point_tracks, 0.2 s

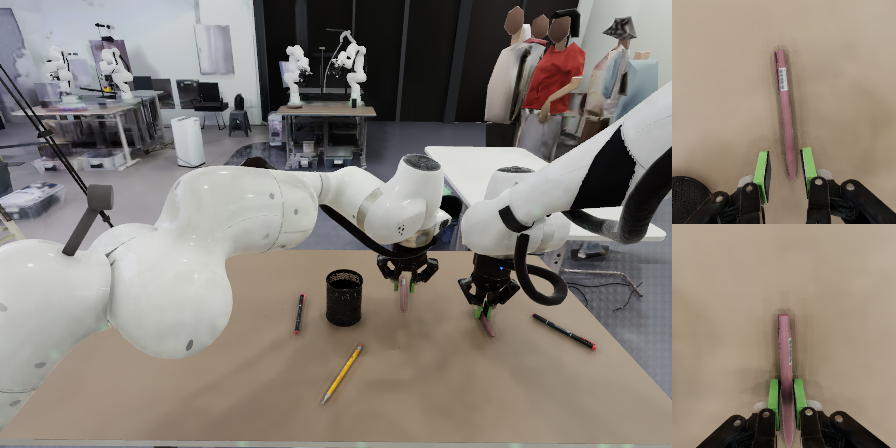R 340 204 857, -1 90 44, 100 1 0, 10. L 162 147 882, 3 75 66, 99 7 -12, 27. Camera 577, 1 -89 -45
0: (492.7, 268.2, 0.804)
1: (476.0, 311.7, 0.857)
2: (488.9, 311.9, 0.857)
10: (409.2, 250.2, 0.803)
11: (414.0, 286.5, 0.879)
12: (394.0, 284.7, 0.885)

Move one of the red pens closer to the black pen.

0: (492.8, 268.2, 0.804)
1: (478.2, 311.8, 0.858)
2: (486.9, 311.9, 0.857)
10: (409.6, 249.2, 0.804)
11: (414.5, 285.7, 0.880)
12: (394.4, 284.0, 0.886)
